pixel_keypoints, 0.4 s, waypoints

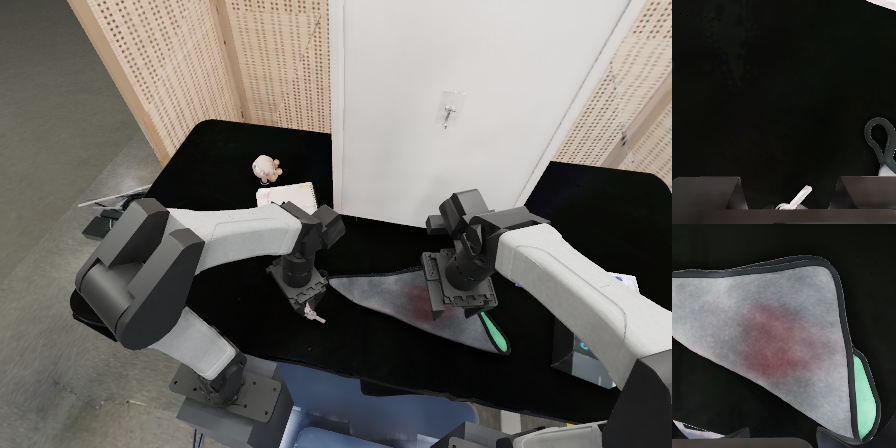R 209 164 658, -3 47 88, 100 -6 6, 58. L -60 176 745, -12 55 82, 81 -42 40, 18. Camera 725, -1 -62 -78

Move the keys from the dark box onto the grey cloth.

R638604488591640486634629493 L481602496482631494474639504
